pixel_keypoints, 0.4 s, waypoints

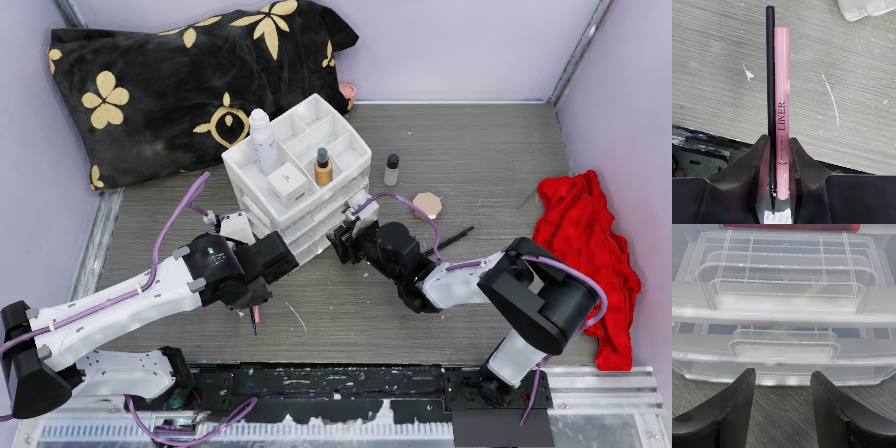R 6 11 987, -65 -51 56, 74 -59 32, 41. L -157 125 869, -11 2 99, 97 -24 11, 14. Camera 966, -1 -49 -87

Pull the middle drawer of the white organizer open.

R538549507487517507510488509 L409617500420600499409605501
